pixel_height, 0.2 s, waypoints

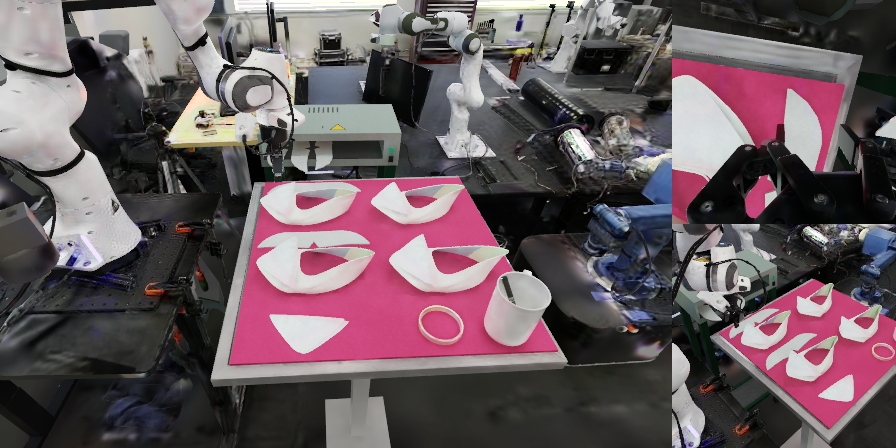R -178 570 945, -4 100 1, -19 -1 98, 56. Camera 632, 0 63 78, 100 0 0

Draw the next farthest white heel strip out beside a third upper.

R276152132501489501501
